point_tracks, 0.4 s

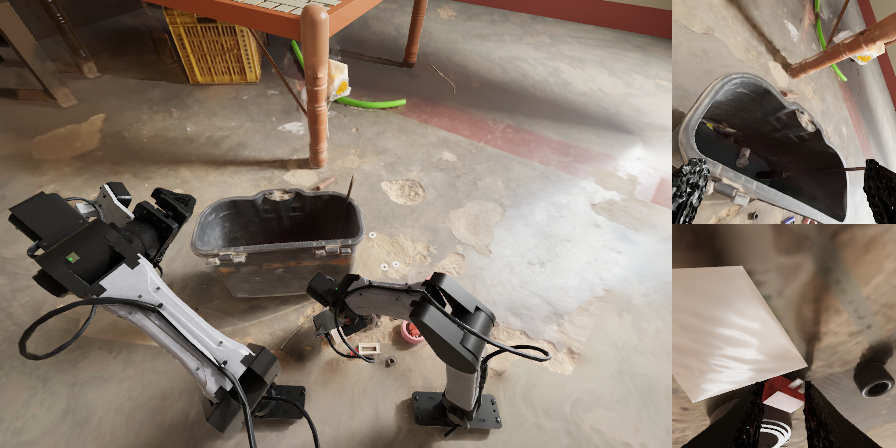R 44 270 849, 13 43 89, -39 -81 45, 26. L -294 -11 547, 12 -37 92, 64 -68 -36, 94. Camera 850, 1 -62 -78
0: (347.6, 310.8, 0.742)
1: (354.7, 325.5, 0.839)
2: (348.2, 310.4, 0.860)
10: (128.0, 246.5, 0.436)
11: (191.9, 195.9, 0.526)
12: (164.4, 238.2, 0.567)

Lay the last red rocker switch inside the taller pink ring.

0: (351.6, 308.3, 0.700)
1: (359.2, 322.3, 0.798)
2: (355.1, 312.9, 0.812)
10: (128.0, 246.6, 0.436)
11: (192.0, 195.9, 0.526)
12: (164.4, 238.2, 0.567)
